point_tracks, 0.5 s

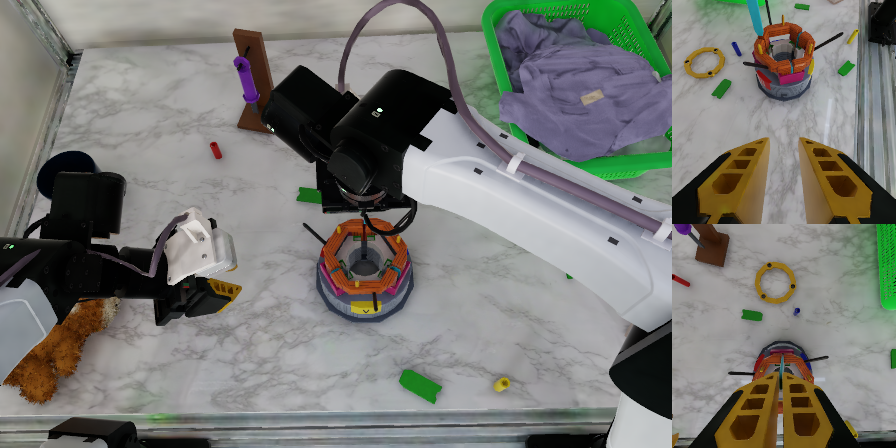R 35 -43 603, 5 5 100, 100 -4 -5, 2. L -132 70 616, 75 12 65, 26 85 -46, 26. Camera 696, -5 -45 -89
0: (364.3, 175.7, 0.483)
1: (355.0, 190.0, 0.604)
2: (372.8, 189.3, 0.602)
10: (136.4, 273.6, 0.537)
11: (235.3, 295.3, 0.605)
12: (229.4, 262.7, 0.626)

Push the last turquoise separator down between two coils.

0: (357.8, 181.9, 0.501)
1: (353.9, 197.5, 0.621)
2: (369.5, 196.7, 0.620)
10: (136.5, 273.6, 0.537)
11: (235.4, 295.4, 0.605)
12: (229.5, 262.6, 0.626)
